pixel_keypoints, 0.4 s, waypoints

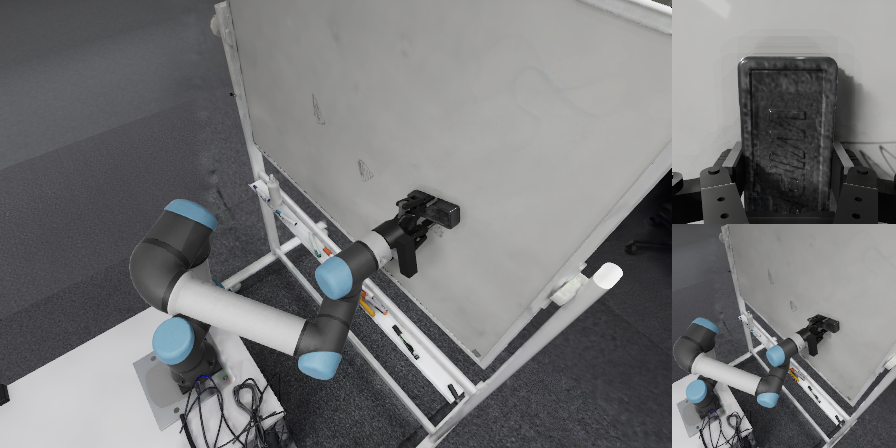R 212 -29 885, 77 -49 40, 20 80 57, 46. Camera 1300, 0 -61 -79

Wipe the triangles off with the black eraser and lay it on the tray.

R562544517599497529599510503
